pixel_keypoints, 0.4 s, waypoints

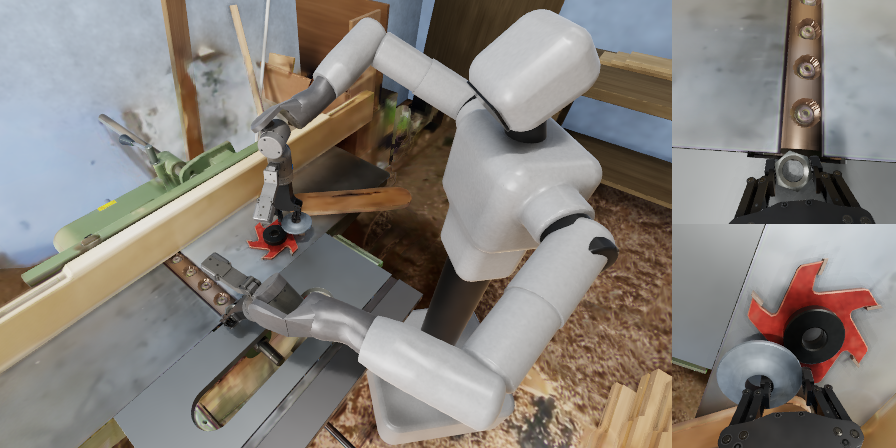R -135 -15 975, 0 70 72, -98 -15 14, 32. L -238 199 810, -57 26 78, 53 -61 58, 35. Camera 758, 0 -69 -72

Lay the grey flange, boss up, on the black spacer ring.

R435446495444497498437495493 L417623500400624488394634513
